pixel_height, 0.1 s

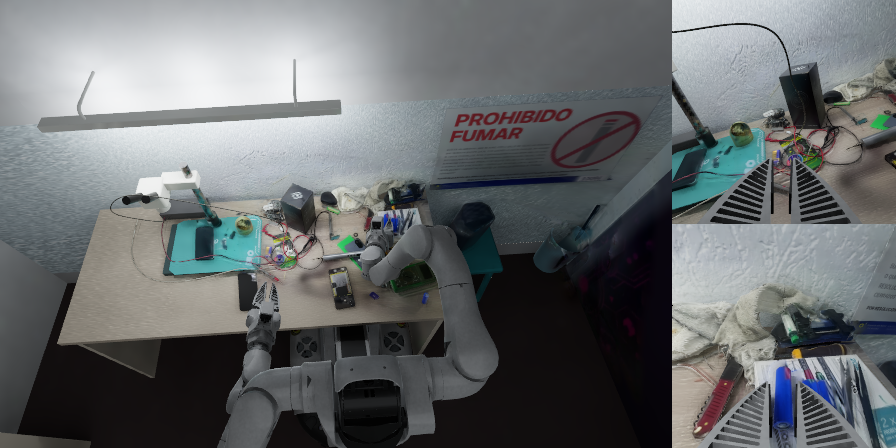R 164 1316 833, 23 52 82, 97 -18 -16, 25. L -251 1183 502, -4 37 93, 96 28 -7, 17. Camera 1367, -2 85 53, 100 2 0

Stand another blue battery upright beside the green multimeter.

R385223047500500500499 L269287184500500500501
